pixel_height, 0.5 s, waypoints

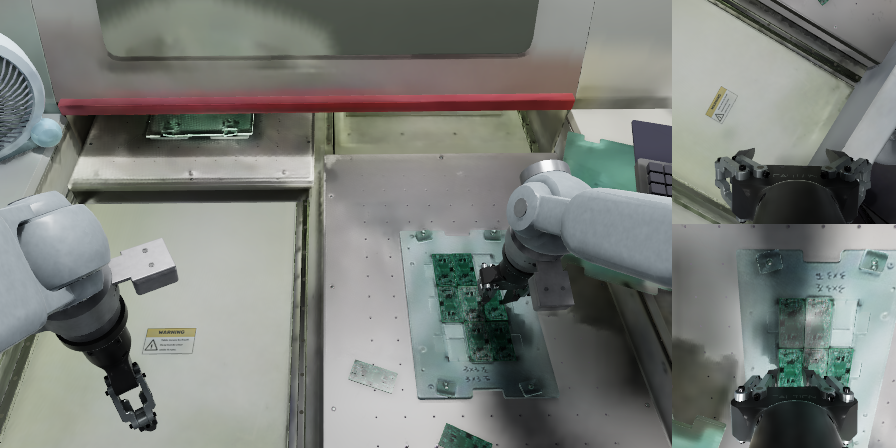R 255 780 500, 0 97 22, -100 0 -3, 33. L -244 678 296, 0 100 0, 51 0 -86, 100. Camera 857, 0 76 65, 100 0 0

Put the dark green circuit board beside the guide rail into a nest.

R495299079502500500515 L140394179500500500501
